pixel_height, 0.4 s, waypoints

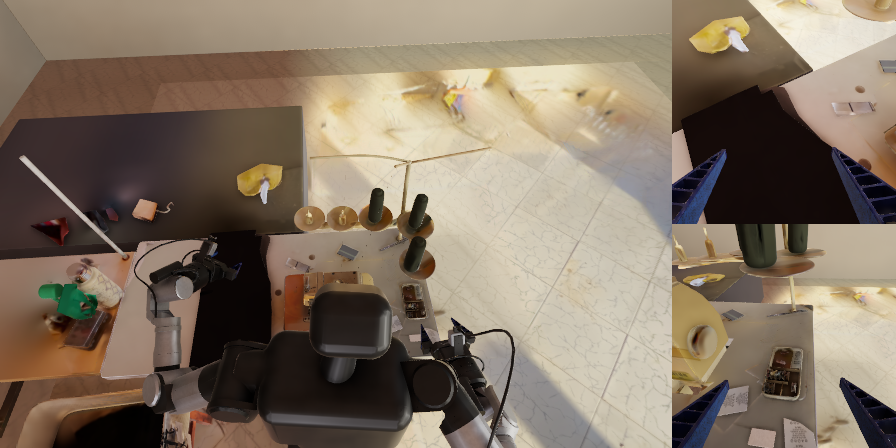R 323 1145 386, -21 30 93, 98 1 21, 103. L -402 1132 623, 34 58 74, 90 1 -43, 103. Camera 1313, -1 83 56, 100 1 0

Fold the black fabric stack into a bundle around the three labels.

R435322152488499494500 L231261172490497500500
